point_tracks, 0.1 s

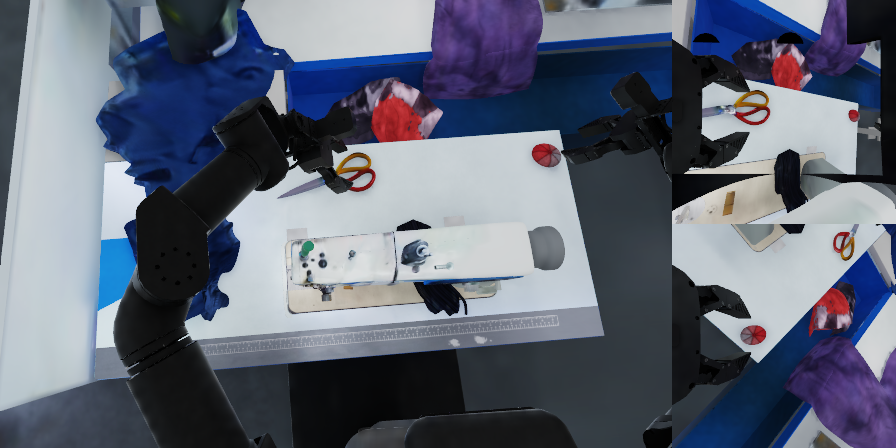R 566 -190 911, -26 -2 96, 65 -74 16, 69. L 22 -133 907, 46 12 88, 15 97 -21, 80. Camera 948, 1 -21 -98
0: (624.2, 133.2, 0.796)
1: (564.0, 157.3, 0.904)
2: (584.4, 130.7, 0.919)
10: (320.5, 153.7, 0.801)
11: (348.7, 188.0, 0.896)
12: (342.2, 148.3, 0.917)

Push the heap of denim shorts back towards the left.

0: (624.2, 133.2, 0.795)
1: (563.8, 157.4, 0.904)
2: (584.6, 130.5, 0.919)
10: (319.2, 152.9, 0.797)
11: (347.7, 187.3, 0.892)
12: (341.2, 147.5, 0.913)
